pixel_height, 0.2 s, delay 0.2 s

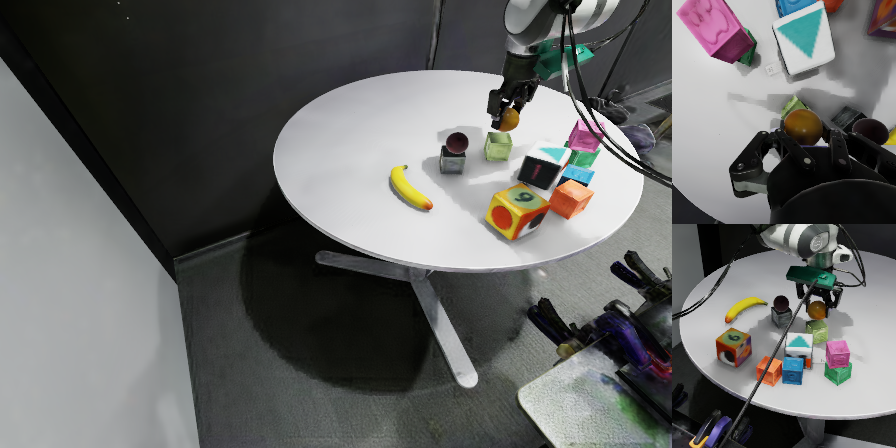R 390 433 753, 1 100 0, -87 1 -49, 61. Camera 533, -6 71 70, 100 8 0

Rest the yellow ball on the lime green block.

R505122097499499501460
